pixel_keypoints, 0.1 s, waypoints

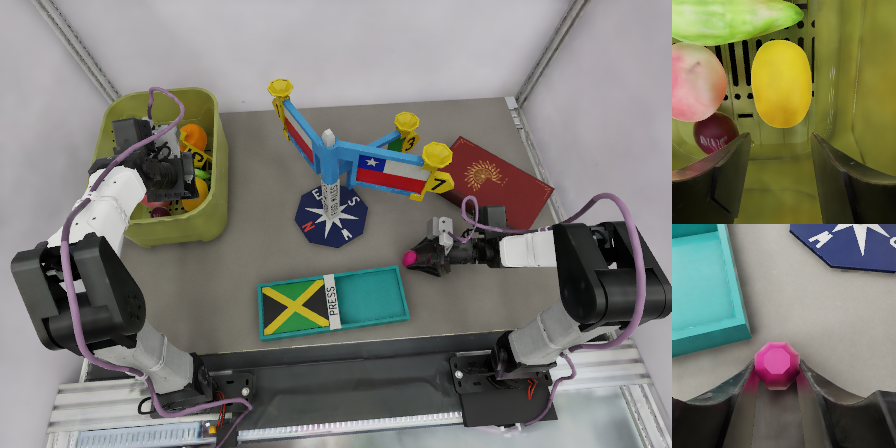R 181 83 845, -93 6 36, 12 -89 44, 34. L -356 -71 824, -4 -9 99, 100 -8 3, 54. Camera 816, -1 -45 -89

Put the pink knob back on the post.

R629550492576558501575546484 L325455500366453500331456499
